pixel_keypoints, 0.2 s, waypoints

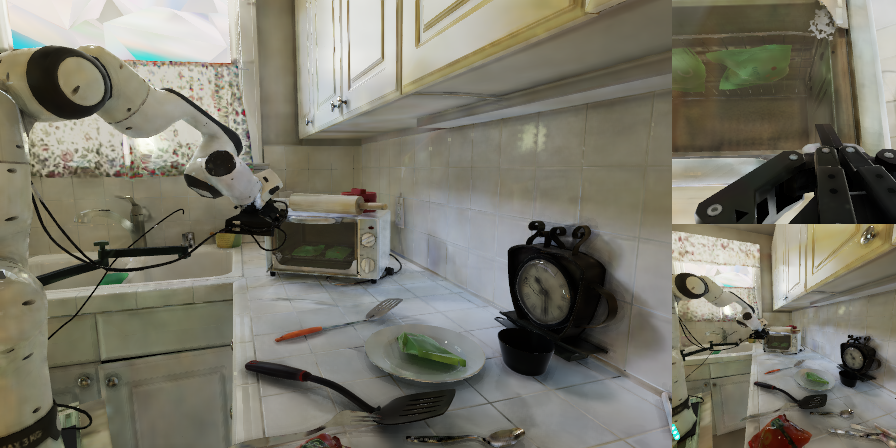R -180 1 1155, 25 41 88, -96 -4 29, 0. Camera 350, -2 -99 -15

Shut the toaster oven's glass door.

R426473507446499506440498506
